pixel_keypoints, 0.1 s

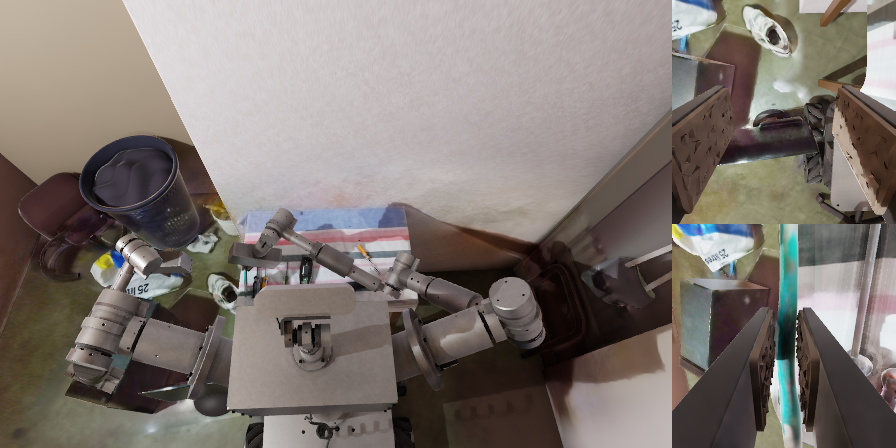R -302 144 1289, -41 36 84, 91 17 37, 10. L -493 150 1187, 1 34 94, 100 -2 0, 50. Camera 1241, -1 -50 -87

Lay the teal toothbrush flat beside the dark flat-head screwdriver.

R420550509409564510415565507 L326557500353571500333572500
